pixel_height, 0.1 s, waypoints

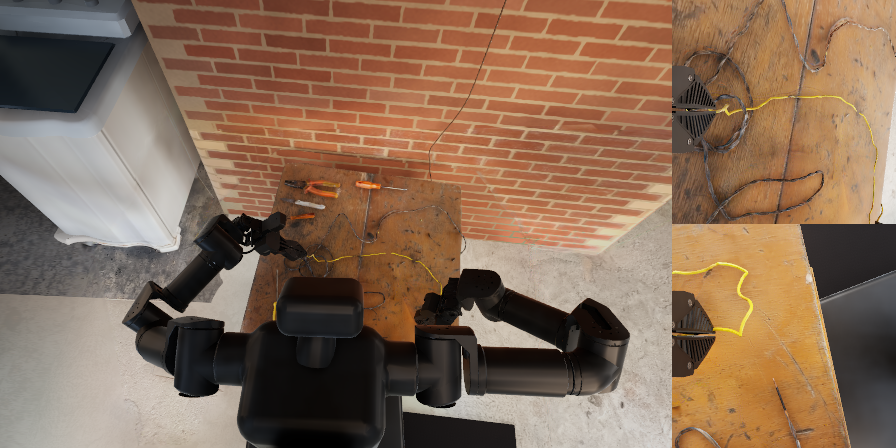R 263 1249 369, -11 99 4, -92 -12 38, 2. L -112 1224 584, 66 75 4, 6 0 -100, 2. Camera 1319, 0 87 50, 100 0 0

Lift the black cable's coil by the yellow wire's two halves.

R423296130509541521498 L281246155501489497498
